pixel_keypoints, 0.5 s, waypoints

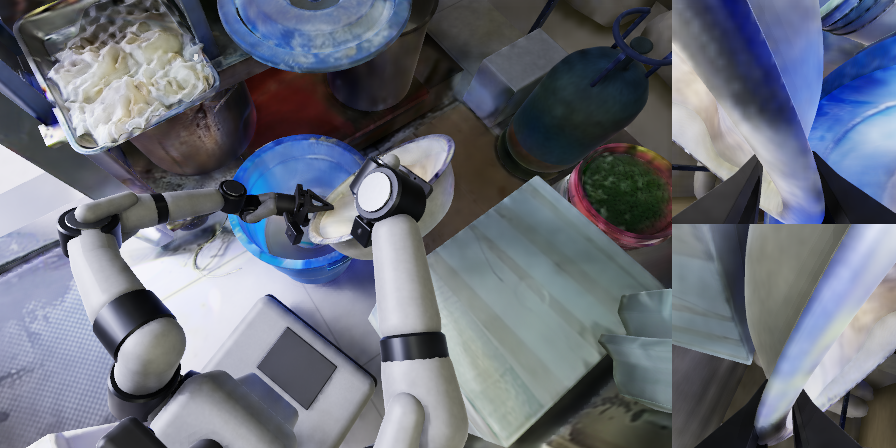R 147 -48 609, 59 12 80, -60 -59 54, 13. L -21 -33 868, 95 12 30, -30 66 69, 29. Camera 1324, 0 -32 -95

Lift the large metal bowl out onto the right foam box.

R550440498585465505577456493 L446472499490488492494476507
